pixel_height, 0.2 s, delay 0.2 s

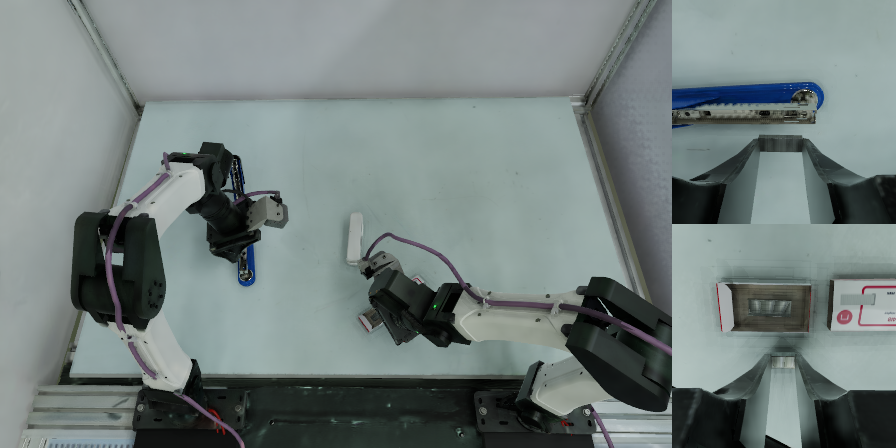R 80 935 328, -29 86 41, 82 0 57, 20. L -237 889 475, 31 95 -5, 13 -10 -99, 34. Camera 961, -3 86 51, 100 4 0

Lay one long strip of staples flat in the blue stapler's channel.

R395321035501500502515 L236249072500500500495
